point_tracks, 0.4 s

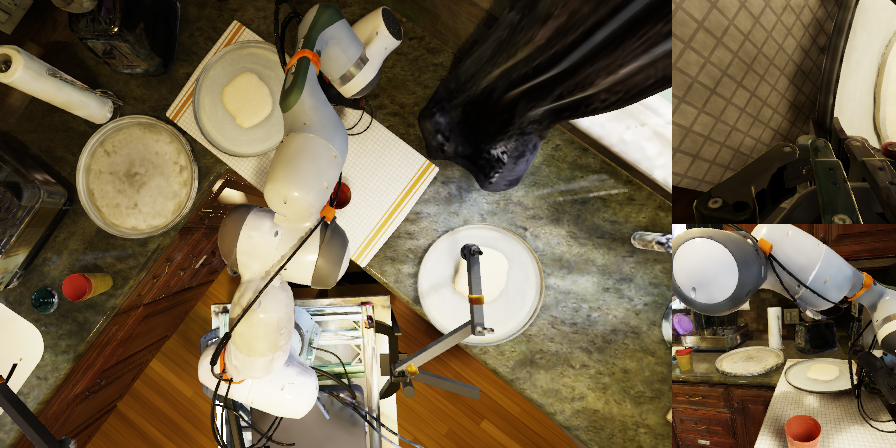R -96 -380 878, -61 5 79, -79 5 -62, 6. Camera 900, -7 -1 -100
0: (327.1, 72.1, 0.783)
1: (306.0, 91.5, 0.886)
2: (298.2, 89.5, 0.870)

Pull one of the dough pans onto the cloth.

0: (327.9, 71.9, 0.786)
1: (309.7, 91.8, 0.894)
2: (297.3, 88.7, 0.870)
